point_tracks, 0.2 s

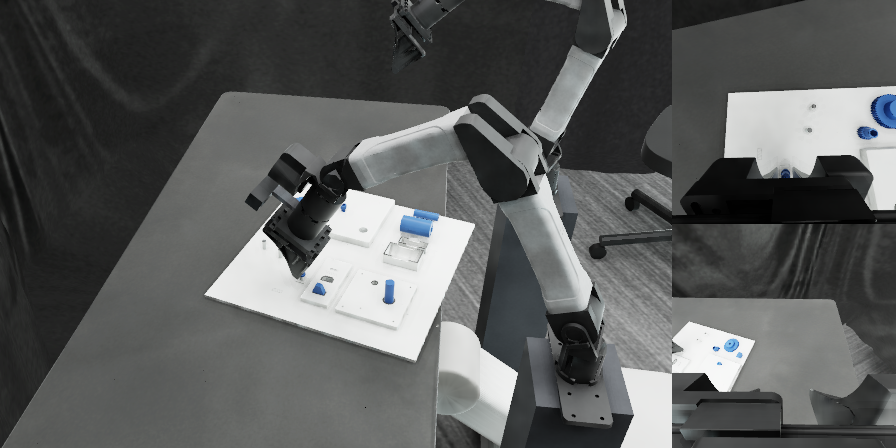R 130 -341 1440, -74 50 44, 10 -57 81, 74. L -62 80 1213, -46 55 70, 42 -56 72, 22. Camera 829, 0 -80 -61
0: (444.6, 24.9, 1.387)
1: (397.4, 69.9, 1.402)
2: (398.5, 52.8, 1.478)
10: (331.9, 232.4, 1.129)
11: (306.3, 262.4, 1.228)
12: (295.4, 276.8, 1.198)

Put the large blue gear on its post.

10: (333.8, 229.7, 1.124)
11: (308.4, 260.4, 1.223)
12: (297.5, 274.9, 1.192)
